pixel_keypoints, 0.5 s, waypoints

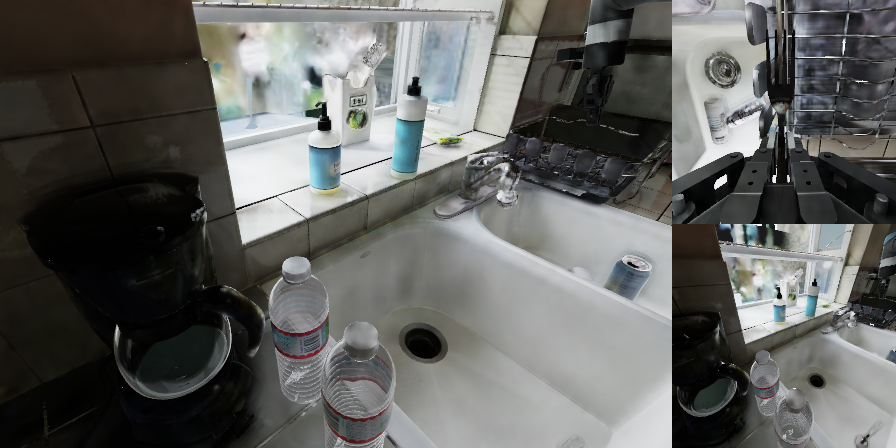R 612 -255 771, 11 93 35, 78 -30 55, 7. Camera 404, 1 -84 -54

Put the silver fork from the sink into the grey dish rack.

R764277580755353578757352572
